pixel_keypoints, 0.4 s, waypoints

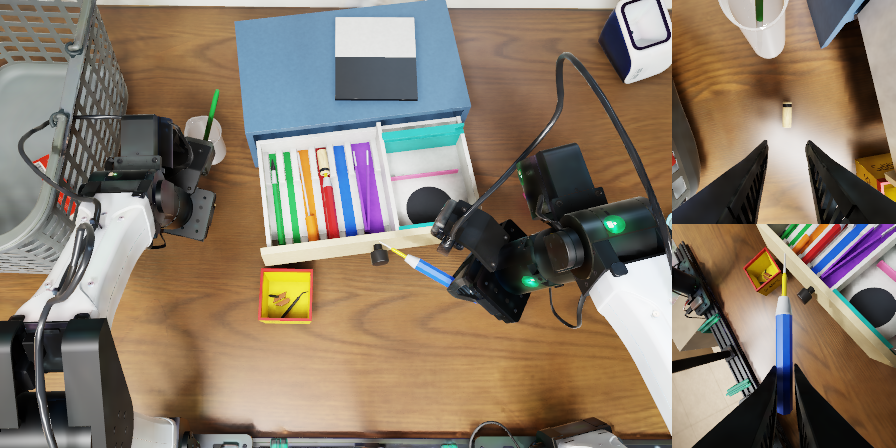R 150 76 726, -49 28 83, 48 -70 53, 15. L -209 -16 872, 7 5 100, 97 22 -8, 38. Camera 898, 0 -33 -94

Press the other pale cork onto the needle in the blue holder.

R698560500619603506626584495 L343485574387499564349486564
